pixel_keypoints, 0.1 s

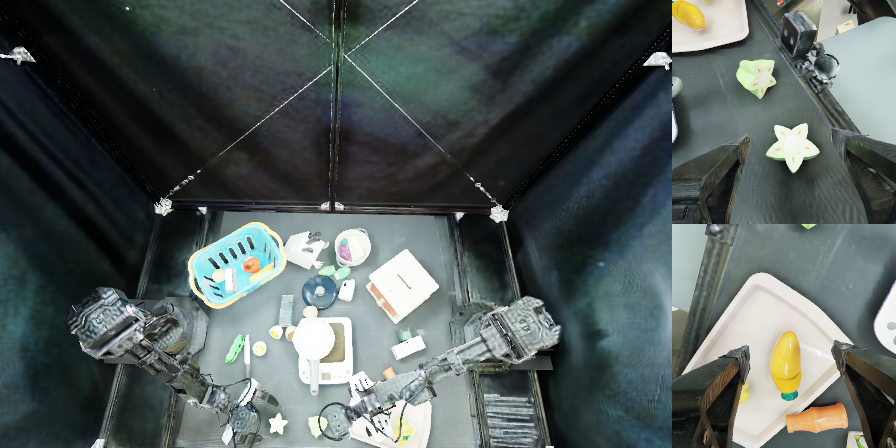R 71 487 942, -17 58 80, -41 -78 48, 63. L -164 517 941, 77 54 34, -41 83 -38, 65. Camera 1137, 3 -43 -90

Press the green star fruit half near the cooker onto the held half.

R520774507507817496493762497 L399770515430823511446769513
